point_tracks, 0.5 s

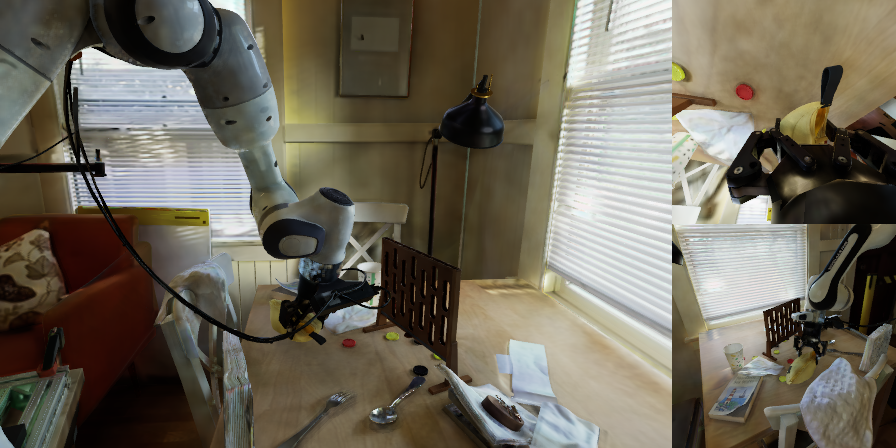R -70 241 896, -21 85 48, -80 13 -58, 73. Camera 494, 1 -97 -23
0: (314.6, 289.4, 0.839)
1: (322.0, 324.5, 0.923)
2: (287.2, 336.5, 0.869)

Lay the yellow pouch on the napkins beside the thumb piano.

0: (315.1, 289.1, 0.824)
1: (315.4, 327.4, 0.896)
2: (295.1, 334.0, 0.866)
